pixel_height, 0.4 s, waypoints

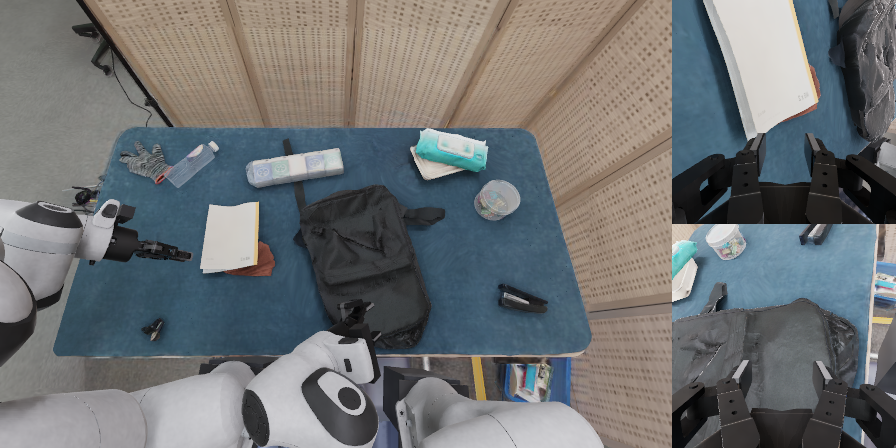R 79 694 44, 56 72 41, 24 33 -91, 54. L -382 732 200, 69 73 -1, 72 -68 -13, 36. Camera 851, 0 93 36, 100 0 0

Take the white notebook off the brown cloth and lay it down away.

R379338111510502497497 L177259080483470486494
